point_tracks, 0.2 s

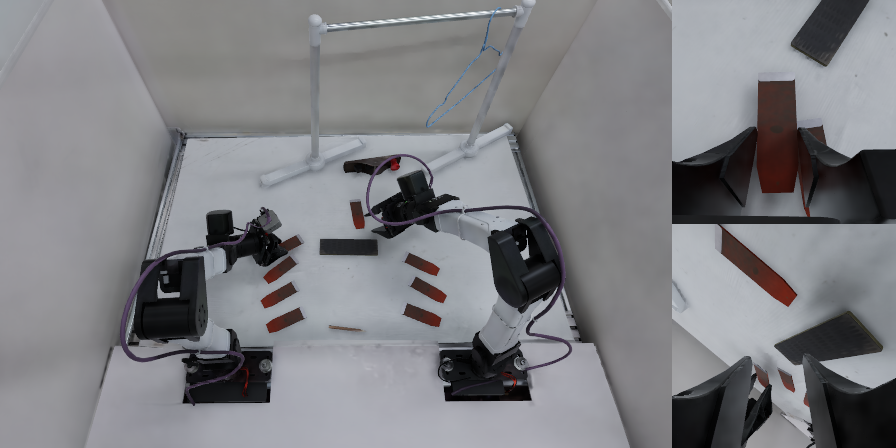R 104 -8 1044, -41 4 91, 42 90 15, 43. L -150 59 1035, 78 -16 61, 52 70 -49, 33. Camera 978, 0 -50 -87
0: (398.2, 218.8, 0.934)
1: (369.1, 210.8, 1.039)
2: (378.4, 231.4, 1.048)
10: (240.1, 254.6, 0.962)
11: (285.5, 252.8, 1.022)
12: (276.7, 238.5, 1.048)

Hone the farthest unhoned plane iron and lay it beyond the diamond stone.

0: (409.8, 218.4, 0.914)
1: (369.3, 209.3, 0.996)
2: (380.0, 228.2, 1.020)
10: (250.8, 244.1, 0.945)
11: (296.4, 238.9, 0.997)
12: (293.8, 232.9, 1.007)
